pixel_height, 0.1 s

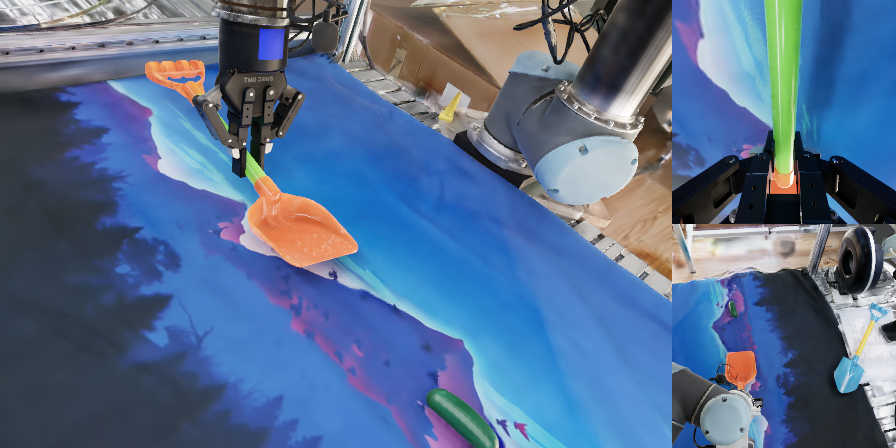R 2 386 559, 15 97 -21, 81 0 59, 19. Camera 430, 18 62 77, 96 -27 0

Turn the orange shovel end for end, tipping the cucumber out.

R238164029492501494481
